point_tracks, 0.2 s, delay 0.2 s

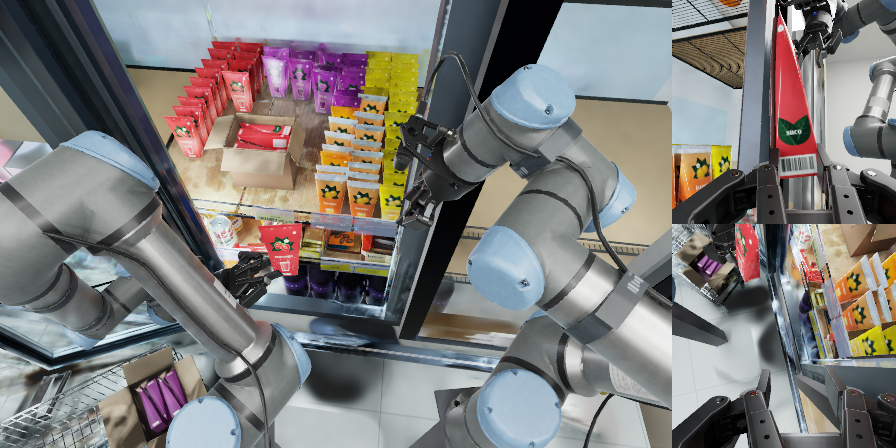R 123 -25 714, -32 37 87, 34 -82 47, 48. L -129 92 889, 90 -36 -26, 15 80 -58, 31. Camera 928, -2 -56 -83
0: (445.4, 177.0, 0.609)
1: (402.1, 225.7, 0.698)
2: (412.2, 194.1, 0.730)
10: (229.6, 284.6, 0.919)
11: (276.8, 277.0, 0.874)
12: (275.2, 256.8, 0.904)

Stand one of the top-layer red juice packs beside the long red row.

0: (409.9, 177.1, 0.650)
1: (370.8, 230.2, 0.723)
2: (374.1, 199.9, 0.762)
10: (229.5, 284.6, 0.919)
11: (276.1, 270.7, 0.883)
12: (275.5, 262.7, 0.895)
